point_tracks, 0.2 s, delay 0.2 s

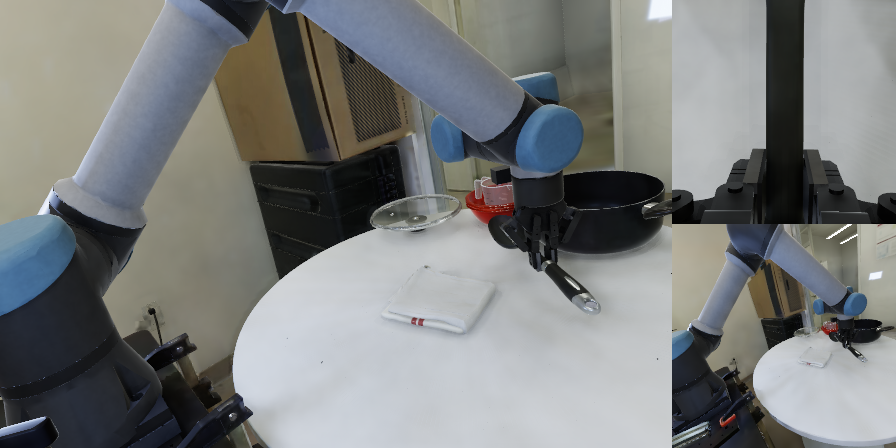R 356 59 723, 23 92 32, 97 -22 -5, 15. Camera 438, -23 -92 -32
0: (537.9, 192.4, 0.684)
1: (532.9, 260.5, 0.724)
2: (553.2, 256.0, 0.722)

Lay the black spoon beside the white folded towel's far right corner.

0: (523.7, 205.9, 0.726)
1: (523.8, 268.8, 0.765)
2: (534.7, 266.3, 0.764)
